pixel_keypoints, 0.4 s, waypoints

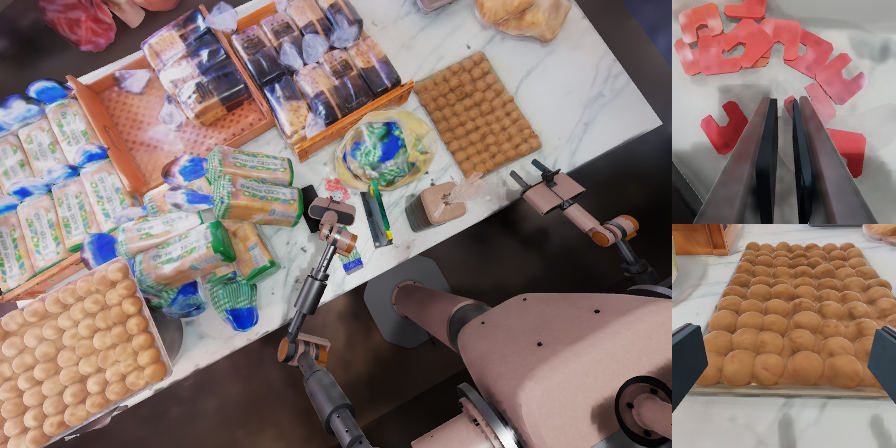R 622 -182 953, -43 -75 50, 89 -46 7, 78. L 6 -85 1046, 12 -36 92, 97 25 -3, 7. Camera 1048, 0 -14 -99

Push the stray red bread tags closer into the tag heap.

R716457502676428503698410502 L497481505503466504499465504
